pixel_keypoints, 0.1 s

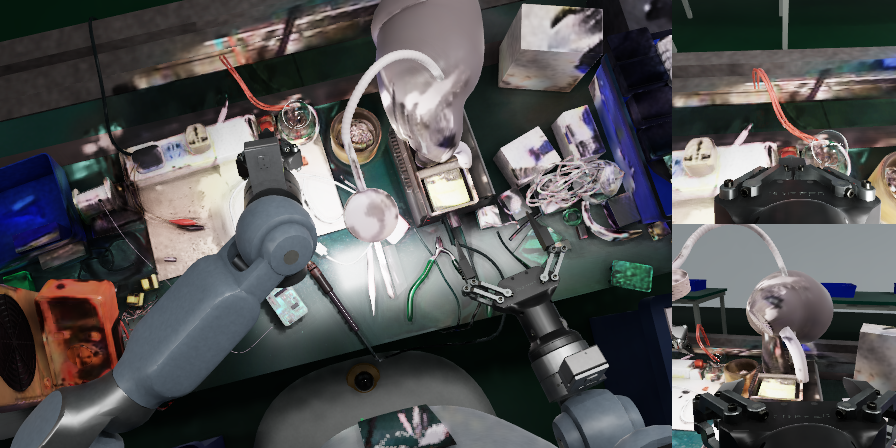R 211 2 963, -36 -84 40, 93 -37 6, 103. L -107 -142 1082, -12 -53 84, 98 -17 4, 0. Camera 1108, 0 -19 -98

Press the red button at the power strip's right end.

L433407510436352509424355509
